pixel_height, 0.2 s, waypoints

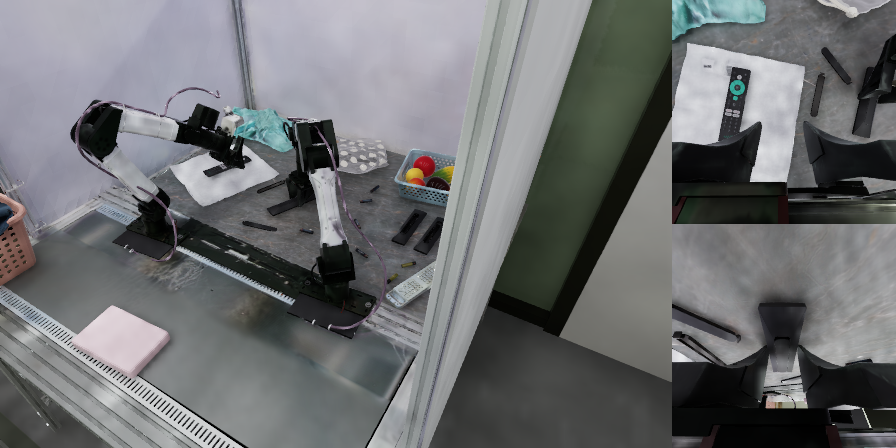R -129 889 1211, 0 100 -1, 57 0 -82, 44. L -344 798 1307, 51 62 59, 76 0 -65, 69. Camera 902, 0 64 77, 100 0 0

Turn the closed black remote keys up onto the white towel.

R298192040507500502456 L236160109491502493501
